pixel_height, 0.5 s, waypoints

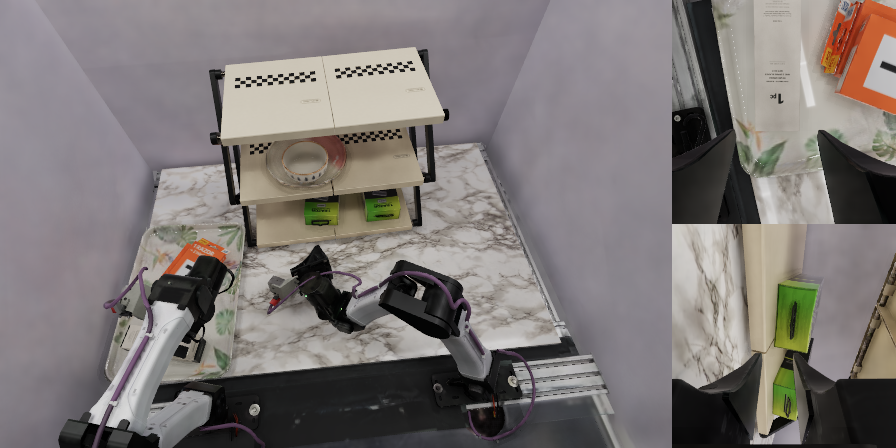R -73 894 498, -38 27 89, -9 -96 26, 25. L -370 810 261, -70 71 7, 10 0 100, 71. Camera 962, -2 83 55, 100 2 0

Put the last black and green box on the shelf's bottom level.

R320250120508511502501 L176331152500501500501
